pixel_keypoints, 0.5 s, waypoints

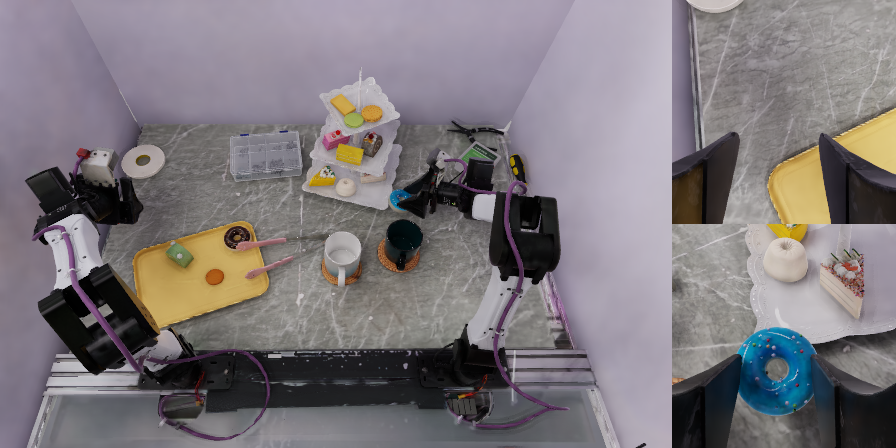R 180 -73 1060, -91 -21 35, 39 -72 57, 54. L -479 -46 926, 7 -39 92, 100 9 -3, 60. Camera 944, 2 -52 -86

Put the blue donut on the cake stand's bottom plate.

R614460499565461501571434492 L259501500310473500273468500
